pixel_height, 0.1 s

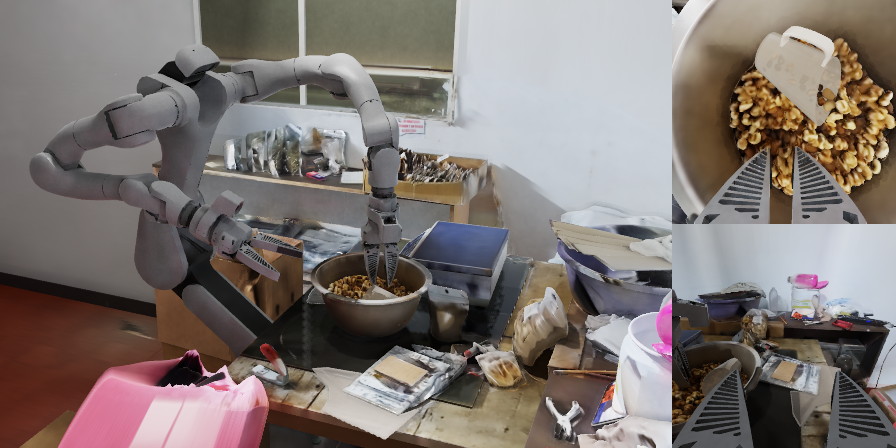R -109 635 1474, 88 34 -32, -34 0 -94, 119. L 117 778 1689, 0 100 1, -99 0 -16, 28. Camera 871, 0 34 94, 100 0 0

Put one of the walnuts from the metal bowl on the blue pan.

R287264236500500500499 L380282092500500500499
